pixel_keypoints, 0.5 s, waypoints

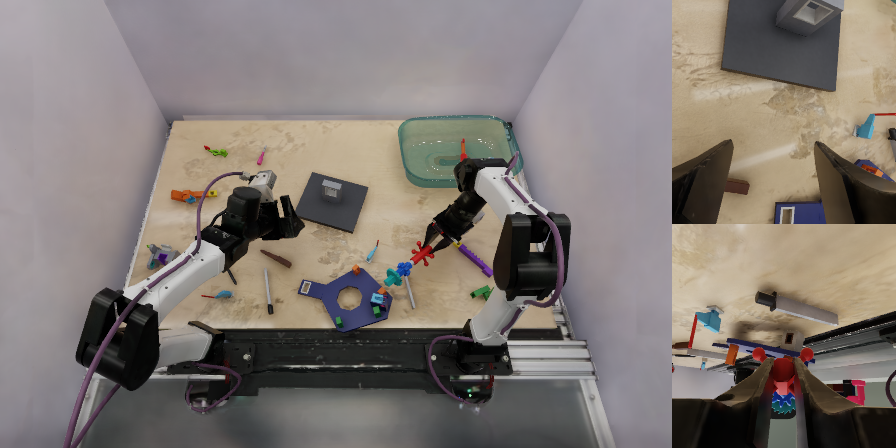R 234 61 944, -30 64 71, 65 68 -34, 18. L -119 -1 952, 43 -30 85, 89 -4 -46, 67. Camera 954, 0 -48 -87

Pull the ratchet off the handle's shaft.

R619513511585553495587563494 L454537502506534444496532457
